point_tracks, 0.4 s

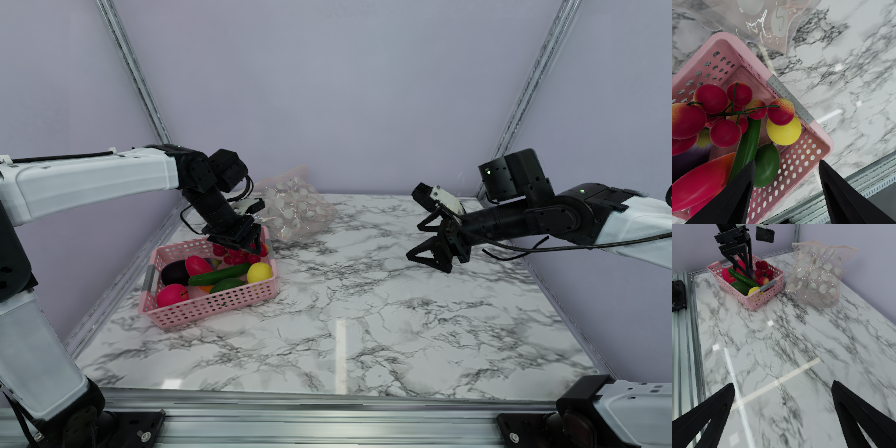R 166 34 505, -70 25 67, 46 -56 68, 92. L -216 58 605, 22 67 71, 91 12 -40, 66. Camera 574, 2 -76 -65
0: (484.4, 226.4, 0.424)
1: (411.8, 259.2, 0.466)
2: (425.0, 224.9, 0.543)
10: (218.3, 213.2, 0.519)
11: (260.2, 251.0, 0.588)
12: (232.8, 245.2, 0.622)

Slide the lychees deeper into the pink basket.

0: (484.6, 226.4, 0.424)
1: (411.8, 259.3, 0.466)
2: (425.1, 224.8, 0.543)
10: (224.2, 207.5, 0.533)
11: (255.9, 252.3, 0.590)
12: (238.9, 238.9, 0.636)
